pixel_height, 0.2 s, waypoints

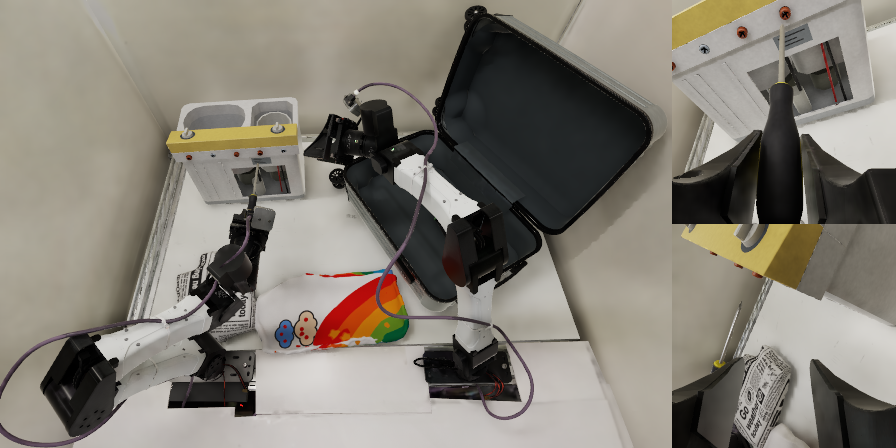R -67 673 626, -82 32 48, 53 73 43, 50. L -217 720 476, 0 -3 100, 93 36 1, 27. Camera 949, -2 85 53, 100 2 0

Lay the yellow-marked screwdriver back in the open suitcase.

R318161269514481478499 L251215229500500500473
